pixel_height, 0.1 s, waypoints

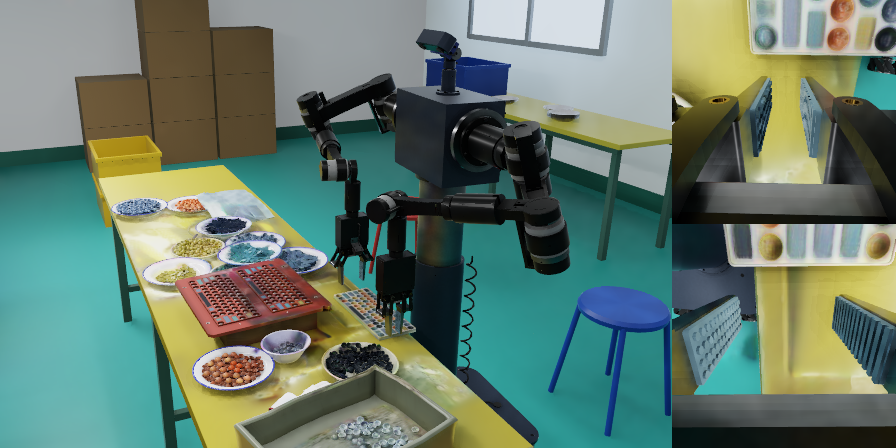R 47 862 1873, 0 100 1, -90 0 -43, 62. L 150 855 1549, 0 100 1, 90 0 44, 20. Camera 899, 0 34 94, 100 0 0

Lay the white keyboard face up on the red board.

R352280033500501500502 L394329040499500500502
